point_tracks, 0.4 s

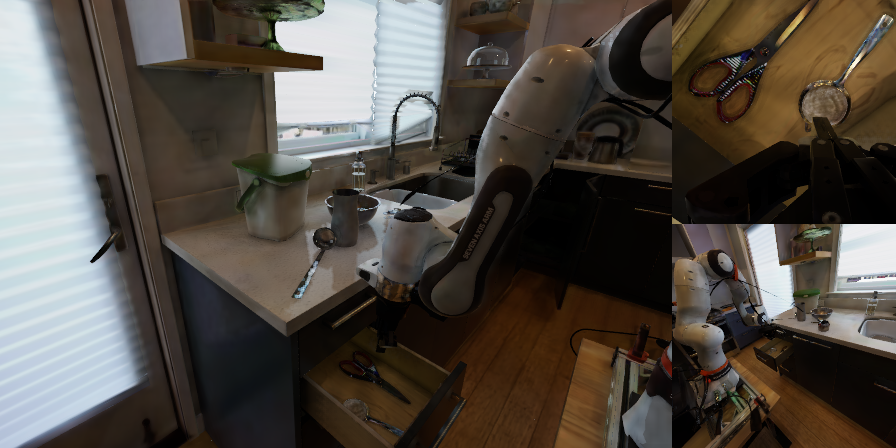R 104 286 756, -11 88 45, 0 46 -89, 0. Camera 417, 1 -93 -36
0: (390.6, 307.5, 0.702)
1: (380.3, 343.8, 0.765)
2: (381.4, 350.6, 0.747)

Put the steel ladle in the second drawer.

0: (372.5, 248.5, 0.676)
1: (371.0, 287.3, 0.753)
2: (361.2, 300.3, 0.711)
